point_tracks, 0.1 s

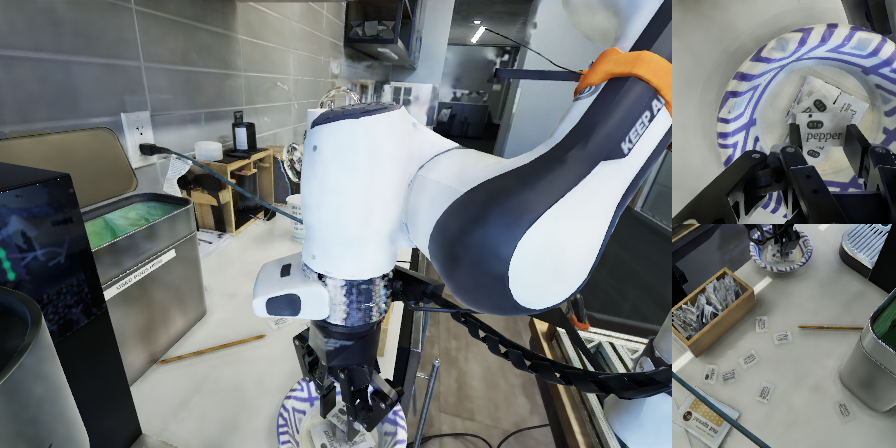R 5 228 385, -3 92 39, 75 28 -60, 37. Camera 400, 6 -91 -40
0: (344.6, 337.1, 0.338)
1: (323.1, 401.9, 0.402)
2: (359.6, 432.4, 0.368)

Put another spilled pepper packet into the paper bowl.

0: (341.9, 339.5, 0.334)
1: (315.9, 399.3, 0.403)
2: (359.1, 438.1, 0.362)
